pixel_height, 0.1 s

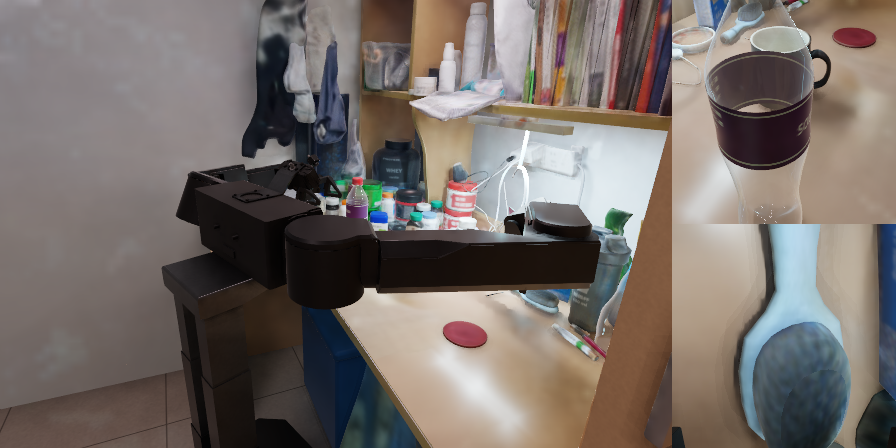R 482 472 886, 33 94 8, 82 -33 47, 78. L -23 359 1219, 74 27 -61, -64 0 -77, 99. Base. Camera 540, 0 34 94, 100 0 0

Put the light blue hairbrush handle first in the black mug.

R534285055499500501501 L328198181 B500500500
